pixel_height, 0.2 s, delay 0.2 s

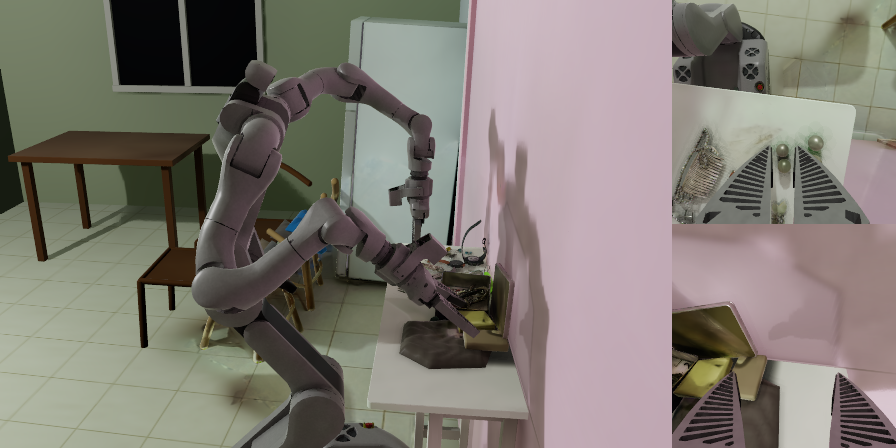R 290 679 1258, 77 63 4, 3 2 -100, 119. L 263 796 1954, 0 100 0, 3 0 100, 29. Base. Camera 821, 0 34 94, 100 0 0

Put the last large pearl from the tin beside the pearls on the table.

R467317142500500500500 L419235075500500499501 B500500500
